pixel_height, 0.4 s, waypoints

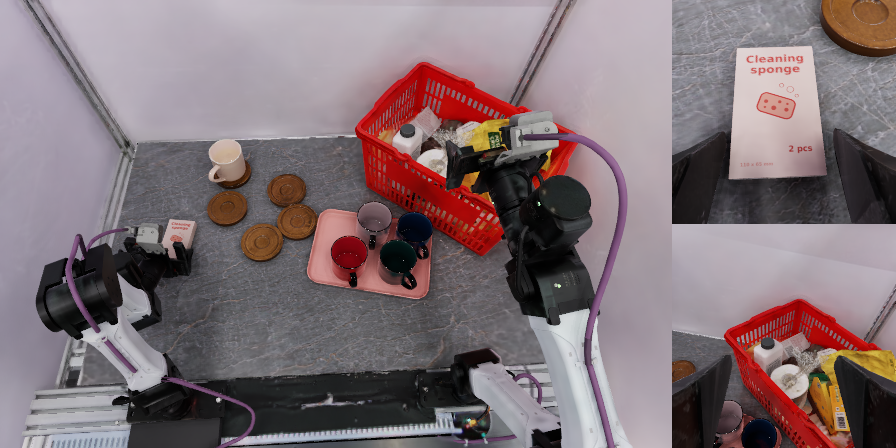R 227 486 443, -19 -12 98, 98 -12 17, 84. L -409 940 483, 9 32 94, 100 -1 -9, 84. Camera 967, 1 86 51, 100 -1 0

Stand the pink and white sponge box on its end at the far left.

R479140481500500500500 L165218096473499502501
